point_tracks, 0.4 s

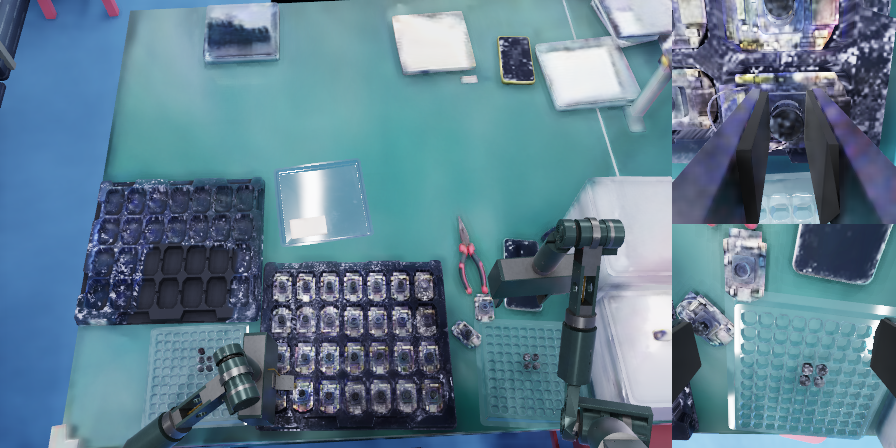R 366 149 1173, 1 48 88, 100 -7 2, 80. L -121 333 1165, 17 45 88, 0 89 -46, 15. Camera 1245, -2 -46 -89
0: (536.0, 274.6, 1.068)
1: (494.0, 300.5, 1.172)
2: (543.4, 296.8, 1.174)
10: (257.9, 378.2, 1.060)
11: (274.6, 400.6, 1.157)
12: (275.5, 382.6, 1.173)

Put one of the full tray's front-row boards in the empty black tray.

0: (536.0, 274.6, 1.068)
1: (494.0, 300.4, 1.172)
2: (543.4, 296.7, 1.174)
10: (256.8, 377.2, 1.046)
11: (274.5, 397.7, 1.144)
12: (275.2, 383.6, 1.157)
